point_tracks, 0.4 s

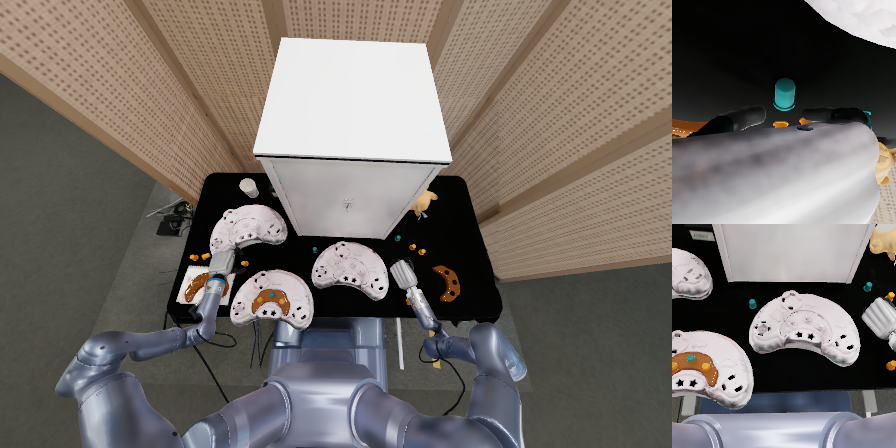R 303 182 866, 48 -8 87, -63 -73 28, 35, tips 5 99 113, -7 129 139, -14 88 86, -30 82 72, -47 87 67. L -404 165 854, 31 24 92, -32 -88 34, 63, tips -14 97 127, -7 147 141, 8 84 88, 24 83 75, 41 91 65. Camera 901, 2 -37 -93
0: (400.1, 274.3, 0.762)
1: (410.3, 270.8, 0.859)
2: (401.2, 261.0, 0.874)
3: (0.005, 0.099, 0.113)
4: (-0.007, 0.129, 0.139)
5: (-0.014, 0.088, 0.086)
6: (-0.030, 0.082, 0.072)
7: (-0.047, 0.087, 0.067)
10: (217.8, 260.4, 0.744)
11: (240.3, 253.5, 0.868)
12: (243.3, 271.9, 0.840)
13: (-0.014, 0.097, 0.127)
14: (-0.007, 0.147, 0.141)
15: (0.008, 0.084, 0.088)
16: (0.024, 0.083, 0.075)
17: (0.041, 0.091, 0.065)

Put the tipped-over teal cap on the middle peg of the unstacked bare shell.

0: (398.3, 274.8, 0.775)
1: (408.8, 271.3, 0.871)
2: (400.1, 261.6, 0.886)
10: (217.8, 260.4, 0.744)
11: (240.1, 252.8, 0.869)
12: (243.4, 272.5, 0.839)
14: (-0.007, 0.146, 0.141)
